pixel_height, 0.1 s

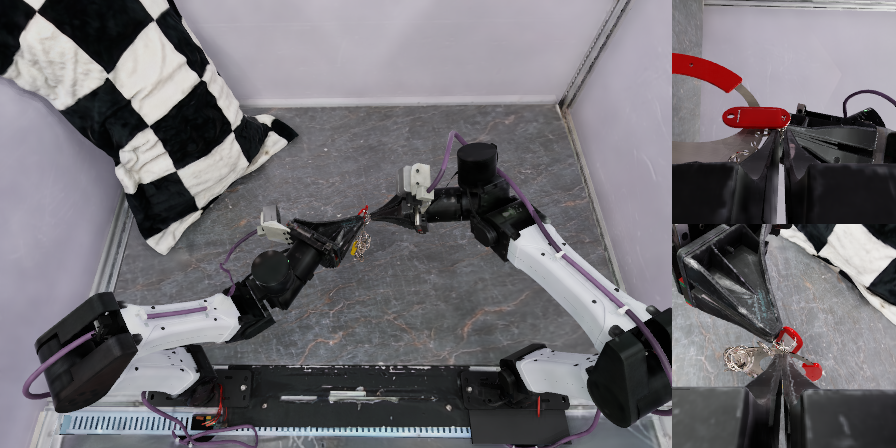R 52 707 416, -97 23 8, 2 -24 97, 1. L 11 716 408, 55 -5 84, -6 -100 -1, 2. Camera 963, -3 87 49, 100 3 0

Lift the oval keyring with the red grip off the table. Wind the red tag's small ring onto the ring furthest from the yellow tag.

R379216250499501498499 L356224243499503502498
